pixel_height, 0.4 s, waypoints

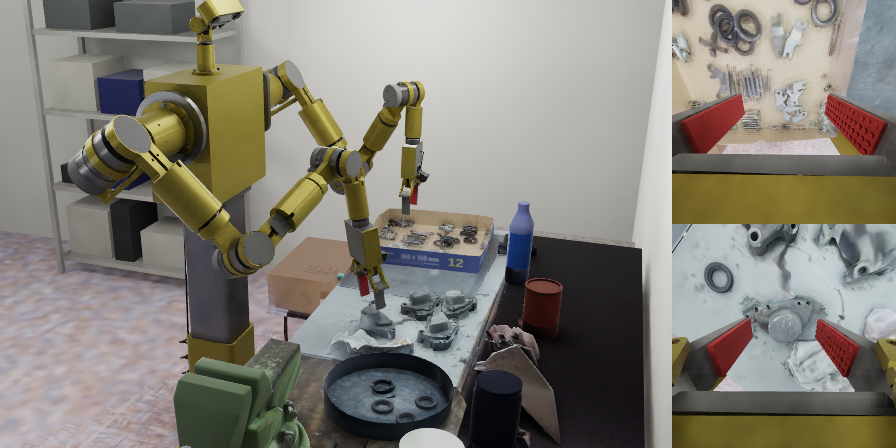R 87 804 1681, 16 98 8, 43 1 -90, 69. L 216 747 2171, -1 100 1, -32 0 -95, 83. Camera 879, 0 34 94, 100 0 0

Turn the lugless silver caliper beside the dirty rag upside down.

R372309049499502500502
